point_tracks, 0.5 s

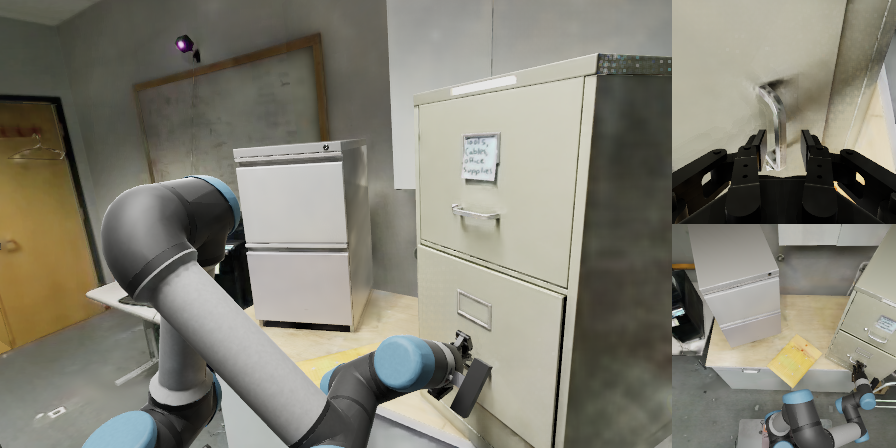R 254 288 730, 56 32 76, -45 89 -4, 32. Camera 690, -8 -97 -23
0: (440.9, 364.3, 0.638)
1: (466.6, 354.0, 0.731)
2: (455.4, 377.0, 0.729)

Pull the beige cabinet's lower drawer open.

0: (442.0, 364.5, 0.640)
1: (467.6, 354.2, 0.732)
2: (456.5, 377.1, 0.730)
